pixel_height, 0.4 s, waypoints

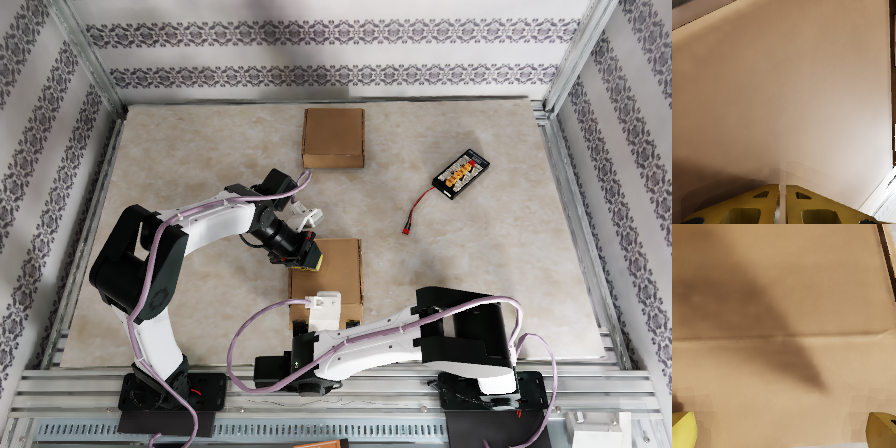R -28 906 297, 8 71 70, 100 -7 -5, 69. L -59 902 422, 59 78 -19, 73 -62 -28, 0. Camera 966, -1 87 50, 100 2 0

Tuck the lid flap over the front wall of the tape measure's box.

R327326036499492506501 L311274050497499504500
